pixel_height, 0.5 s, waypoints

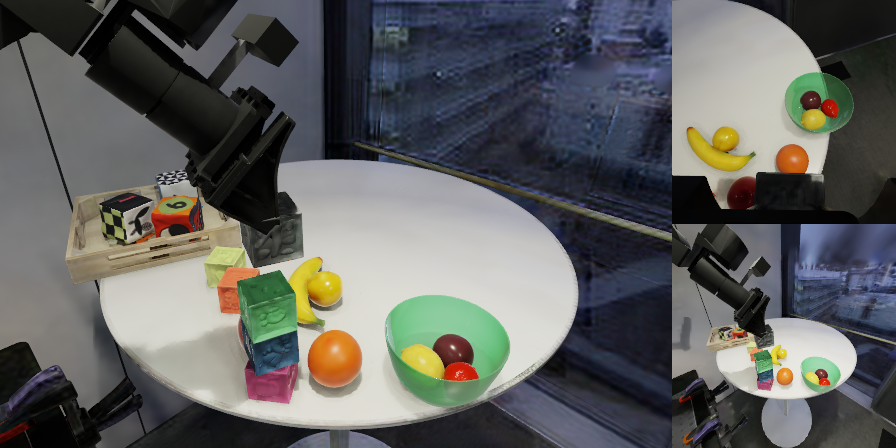R -76 204 388, 65 71 27, 40 -1 -92, 41. Camera 455, 0 48 88, 100 0 0

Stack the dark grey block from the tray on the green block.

R260251208501495499487
